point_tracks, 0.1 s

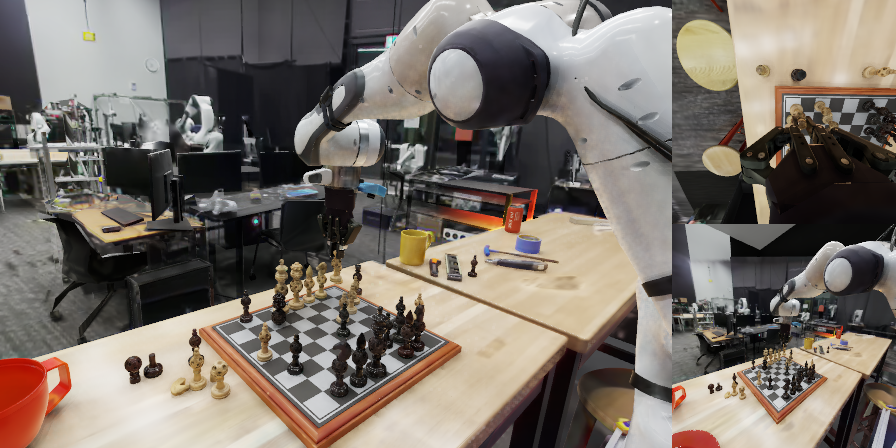R 3 70 897, -5 97 23, 68 20 -71, 17. Camera 418, 5 -97 -25
0: (339.8, 204.4, 0.870)
1: (332.0, 250.6, 0.910)
2: (342.2, 254.5, 0.884)

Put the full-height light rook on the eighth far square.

0: (337.6, 211.5, 0.877)
1: (332.7, 257.8, 0.913)
2: (338.0, 260.0, 0.898)
